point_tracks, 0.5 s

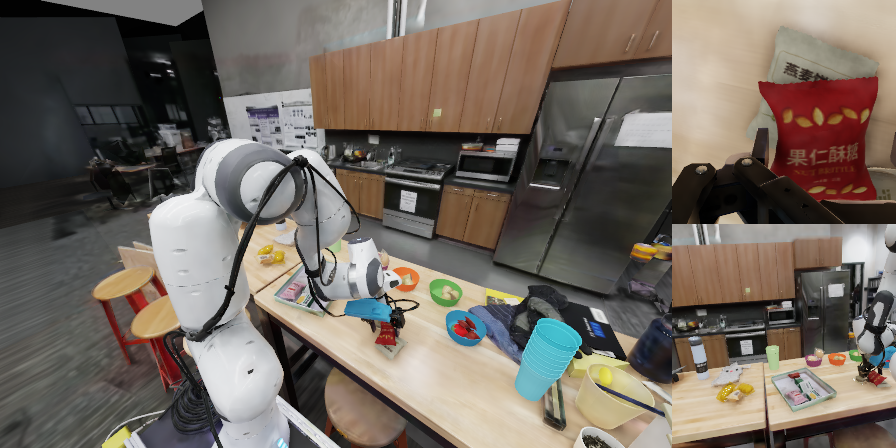R 164 357 760, 29 92 28, -82 8 57, 80. Camera 701, -5 -90 -44
0: (377.2, 302.6, 0.727)
1: (400.6, 335.5, 0.732)
2: (372.1, 329.8, 0.789)

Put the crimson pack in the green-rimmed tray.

0: (379.0, 305.3, 0.732)
1: (402.9, 337.8, 0.736)
2: (374.6, 332.2, 0.794)
